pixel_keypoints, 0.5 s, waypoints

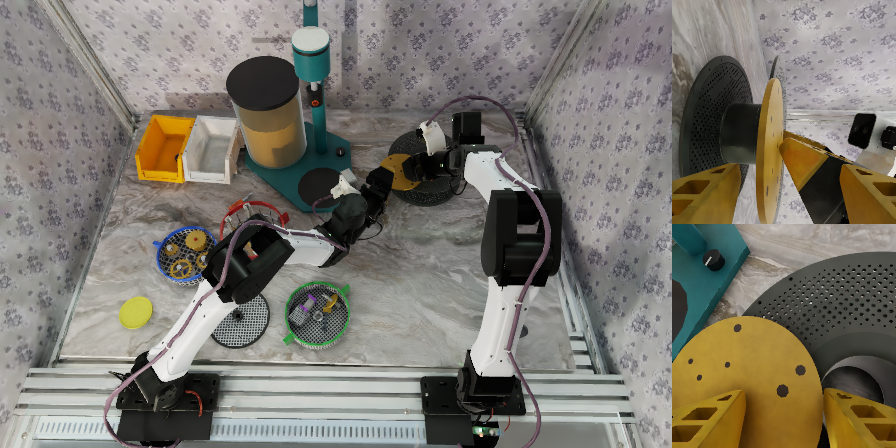R 196 -146 986, -46 -9 88, 84 -35 41, 44. L 126 -107 960, 56 -70 44, 2 -52 -85, 56. Camera 877, -2 -48 -88

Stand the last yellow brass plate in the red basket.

R611409499566419498588407501 L527483510555417507551449512
